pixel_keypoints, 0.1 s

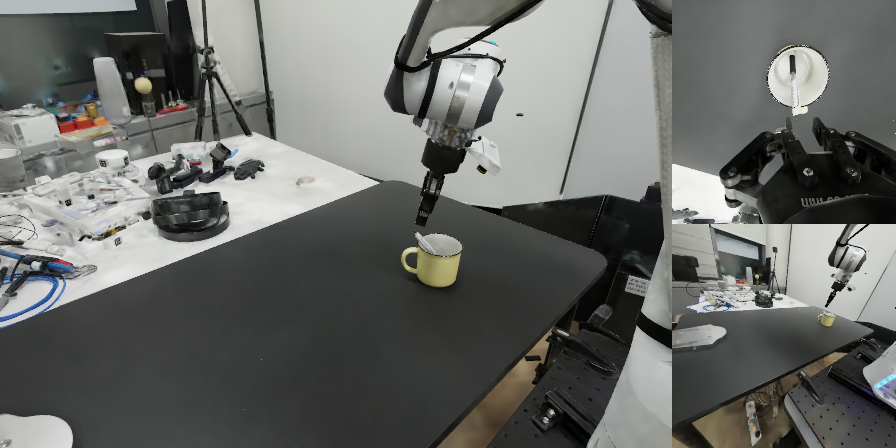R 181 -16 913, -18 85 50, -27 45 -85, 34. Camera 559, 0 -88 -47

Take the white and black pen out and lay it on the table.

R603411505587483501585497507
